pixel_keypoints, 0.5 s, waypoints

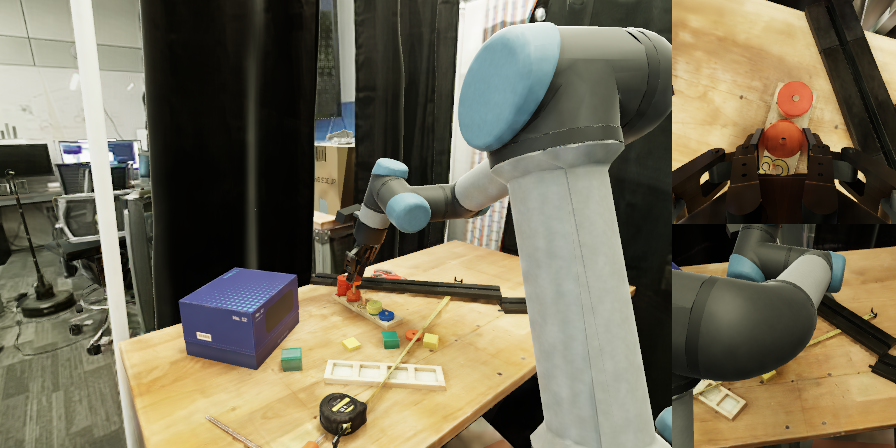R 51 127 939, -25 87 43, 59 -22 78, 33. Camera 444, -3 -97 -25

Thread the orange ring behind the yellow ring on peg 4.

R533520502516583509523576495
